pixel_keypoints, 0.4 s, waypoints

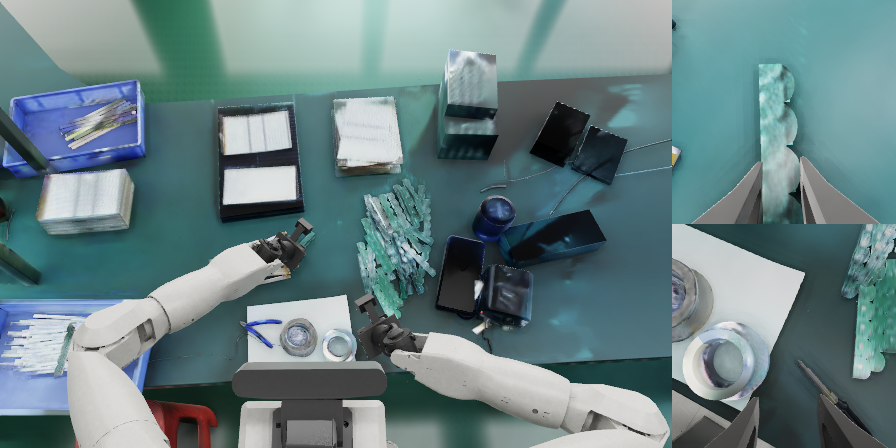R 83 263 1246, -27 2 96, 86 -44 25, 35. L -111 74 1497, 33 -3 94, 75 62 -24, 22. Camera 1368, 0 -47 -88

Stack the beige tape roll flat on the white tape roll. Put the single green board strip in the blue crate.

R551673499523668498543649500 L446542500467543501459532499
